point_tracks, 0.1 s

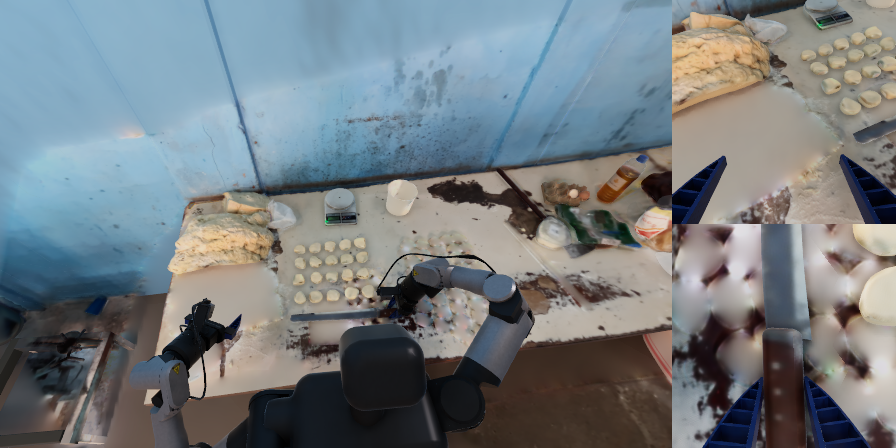R 216 343 1202, -36 66 66, -3 -71 70, 36. L -368 296 1020, 26 -29 92, 95 24 -19, 102. Camera 1181, -3 -62 -79
0: (407.1, 296.3, 1.124)
1: (392.4, 318.5, 1.183)
2: (390.2, 305.5, 1.222)
10: (200.6, 336.1, 0.910)
11: (241.1, 319.0, 1.008)
12: (208.5, 308.1, 1.032)

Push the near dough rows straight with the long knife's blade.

0: (407.9, 299.0, 1.118)
1: (393.9, 324.7, 1.168)
2: (390.3, 305.5, 1.225)
